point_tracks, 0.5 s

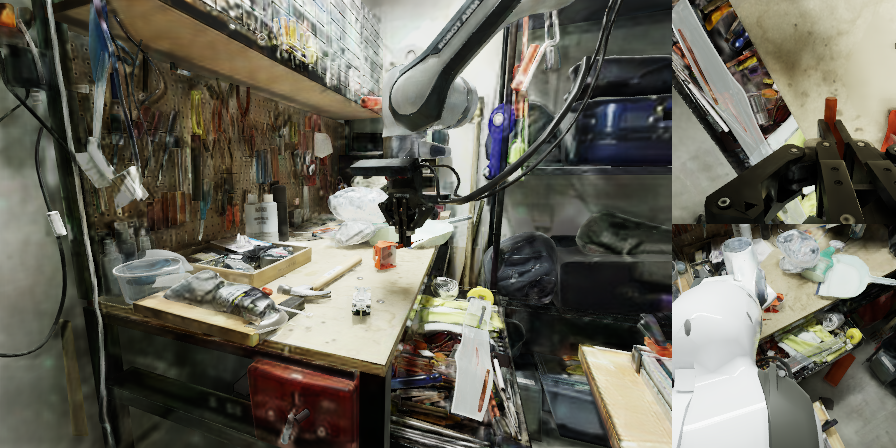R 148 37 698, 4 98 18, -65 -11 75, 7. Camera 252, -1 -99 -17
0: (404.6, 185.0, 0.676)
1: (410.1, 242.1, 0.687)
2: (399.9, 240.2, 0.708)

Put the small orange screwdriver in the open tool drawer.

0: (444.1, 190.2, 0.664)
1: (446.4, 247.9, 0.679)
2: (437.1, 246.6, 0.692)
